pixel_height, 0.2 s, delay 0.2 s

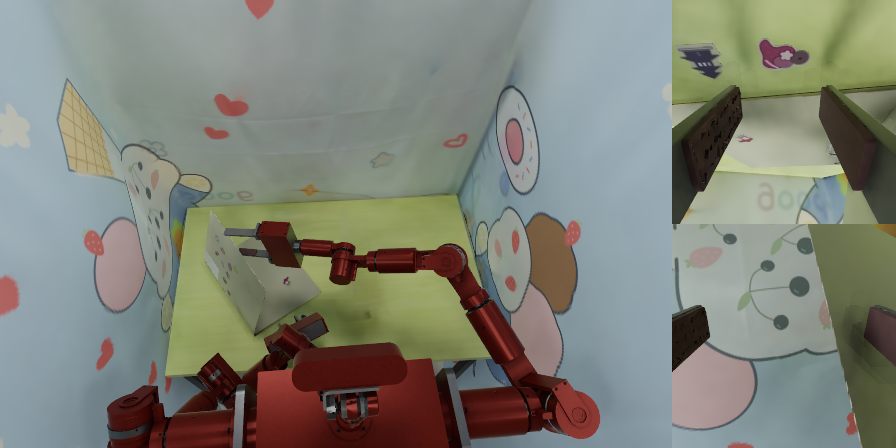R -280 937 560, -98 14 17, 14 99 -2, 94. L -157 1178 418, -27 80 53, -89 0 -46, 46. Camera 1218, -1 84 55, 100 1 0

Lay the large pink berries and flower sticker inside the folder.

R236242282 L288326026500498500501
